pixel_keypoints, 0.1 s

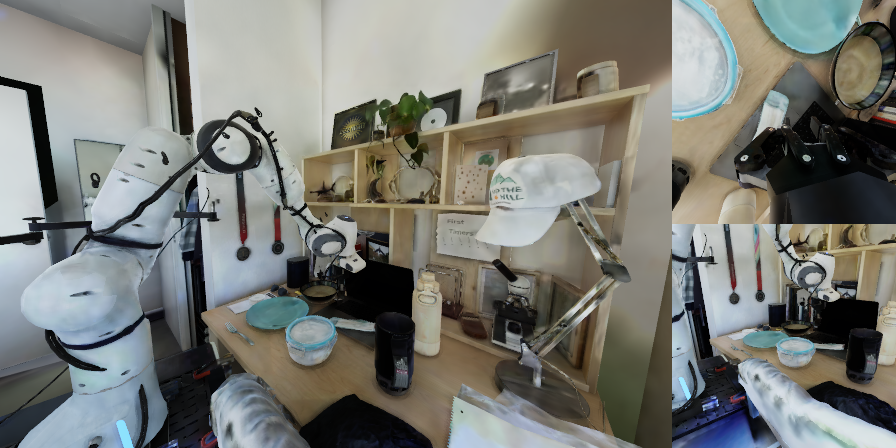R 16 296 856, -6 93 37, 0 -38 93, 42. Camera 505, 0 -99 -12

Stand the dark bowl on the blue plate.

R503571523501615531499595537
